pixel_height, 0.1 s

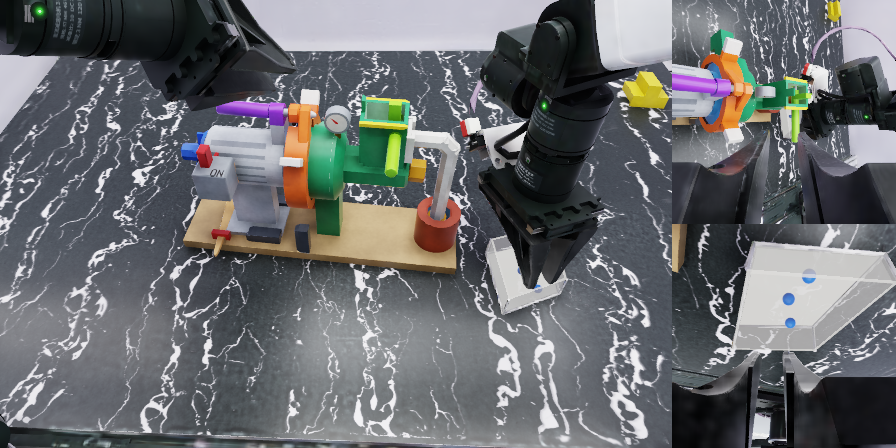R 205 434 325, -2 100 -5, 94 4 34, 20. L -62 219 375, 54 45 71, 71 -69 -11, 25. Camera 483, -1 74 67, 100 2 0

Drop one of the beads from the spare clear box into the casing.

R541263044505503497501 L266064264500500500499
